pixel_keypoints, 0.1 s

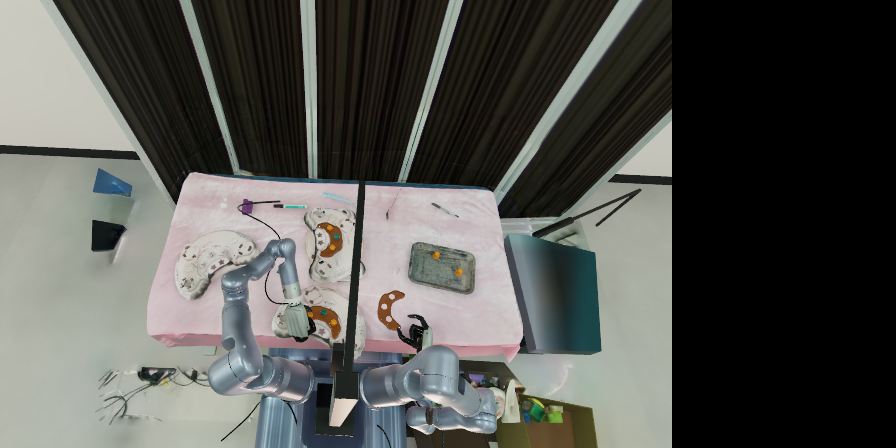R 240 350 1330, -72 -66 23, 68 -61 39, 56, tips -24 85 129, -37 134 141, -40 79 98, -50 82 79, -68 78 74. L -95 346 1312, 36 28 89, -13 96 -25, 82, tips -8 74 133, 4 146 142, 15 78 86, 28 81 72, 46 79 68. Camera 1382, 3 -51 -86

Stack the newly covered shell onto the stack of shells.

R594686500560662499575636502t500501499i500499500 L457646498472667499475629496t500500500i500500500m500500500r500500500
